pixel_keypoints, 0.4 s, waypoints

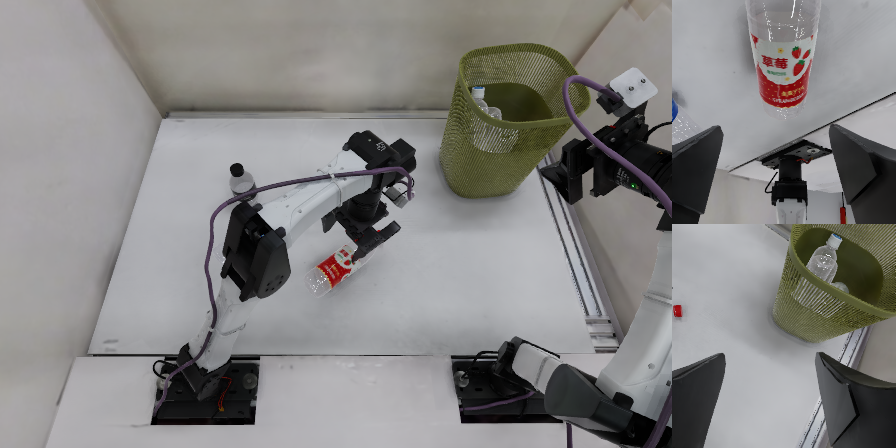R 355 -104 586, -37 -51 78, 84 -55 4, 72. L 16 37 810, -8 52 85, 65 68 -35, 86. Camera 852, 0 -50 -87

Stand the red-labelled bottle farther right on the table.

R806450500703425500754374500 L516482505527555500494505504
